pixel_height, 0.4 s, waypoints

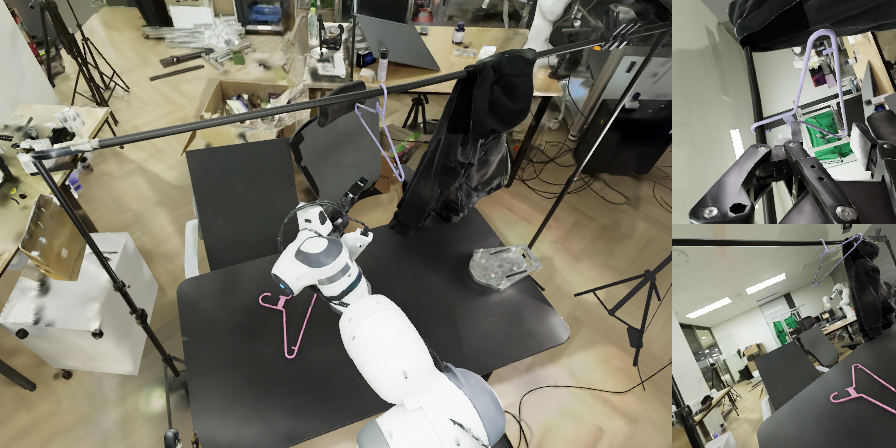R 67 771 797, 52 -4 86, -30 93 22, 46. Camera 1380, 1 76 65, 100 -1 0

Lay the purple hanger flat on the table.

R382158612500562498499
